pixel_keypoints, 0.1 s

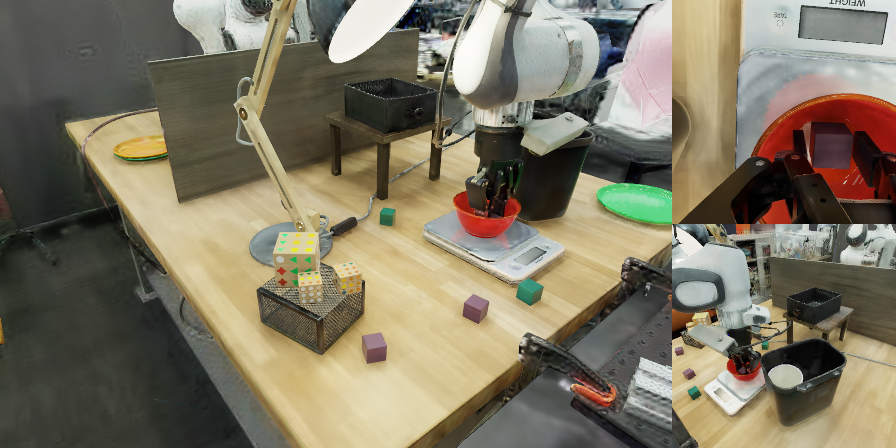R 268 -10 776, 7 89 45, -75 34 -57, 39. Camera 433, -2 -87 -49

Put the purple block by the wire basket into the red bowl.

R665365477667461481647479477
